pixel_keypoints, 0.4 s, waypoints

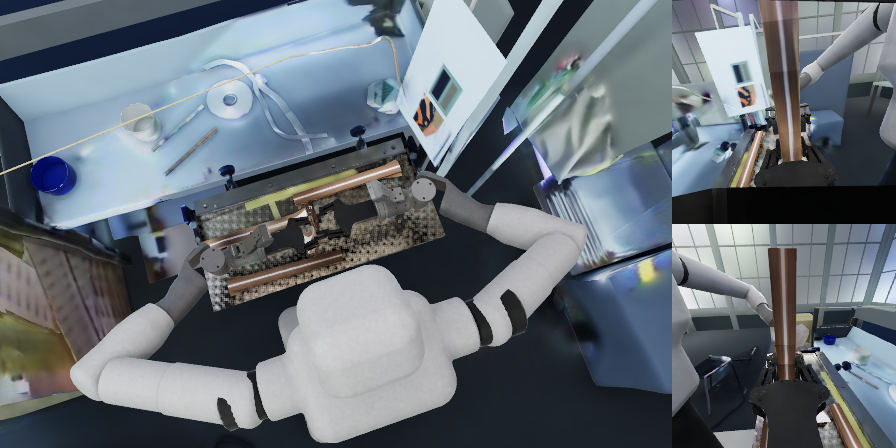R -41 3 1056, -95 28 -13, -30 -92 23, 32. L -39 12 1095, 95 -30 8, 31 92 -23, 32. Camera 1229, 1 -25 -97

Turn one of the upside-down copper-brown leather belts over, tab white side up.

R531480501487523499478482502 L436530500485513503482502497
